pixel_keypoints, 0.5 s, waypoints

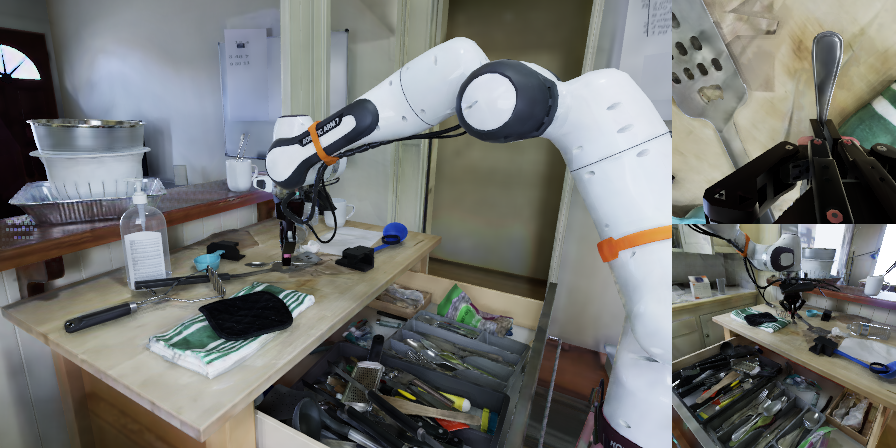R -122 88 993, -9 93 36, 22 37 -91, 7. Camera 430, 1 -96 -28

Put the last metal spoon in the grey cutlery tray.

R557489436553558440551563447
